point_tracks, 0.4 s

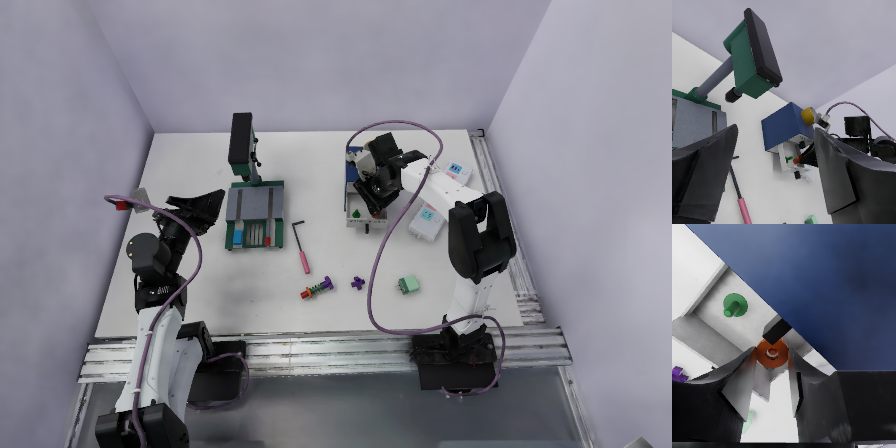R 108 -50 1021, -30 20 93, 71 -60 36, 31. L -279 -57 817, 22 -89 40, 61 -20 -77, 76. Camera 954, 1 -51 -86
0: (394.1, 194.3, 0.909)
1: (368.4, 211.5, 1.012)
2: (380.8, 200.8, 1.030)
10: (190.1, 247.6, 0.769)
11: (218.3, 192.6, 0.781)
12: (203.2, 203.5, 0.854)

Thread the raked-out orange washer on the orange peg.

0: (393.1, 196.7, 0.919)
1: (371.8, 210.3, 1.028)
2: (376.6, 206.2, 1.035)
10: (190.2, 247.7, 0.769)
11: (218.4, 192.6, 0.780)
12: (203.2, 203.4, 0.854)
